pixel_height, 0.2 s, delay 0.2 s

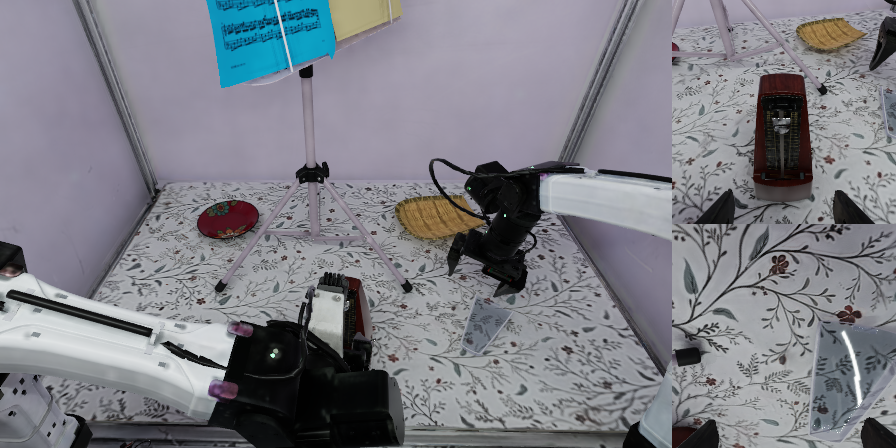R 255 561 493, -15 98 11, 88 18 -44, 83. L -7 466 310, 20 48 85, 97 -1 -23, 59. Camera 653, -1 65 76, 100 1 0

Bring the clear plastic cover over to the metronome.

R486296076488512488501 L335337187500500500501
